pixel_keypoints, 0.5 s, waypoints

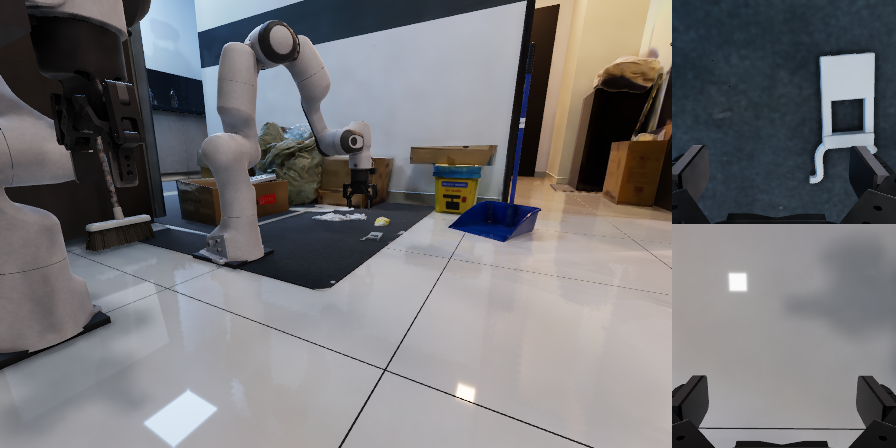R -271 -53 350, 1 97 24, -87 -11 48, 85. L 97 -69 1226, 1 98 20, 90 8 -42, 78. Camera 347, 0 -97 -24

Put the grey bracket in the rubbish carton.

L540454490551499497528496491
